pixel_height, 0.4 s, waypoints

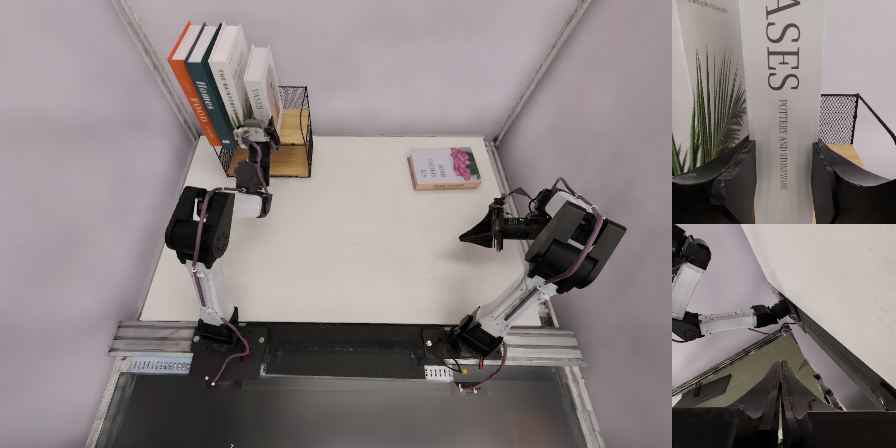R 339 711 368, -88 41 25, 30 87 -39, 0. L -206 577 671, 2 -46 89, 100 0 -2, 37. Camera 845, -1 87 50, 100 1 0

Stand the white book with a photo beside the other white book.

R465236134500500500500 L264119268500500500522
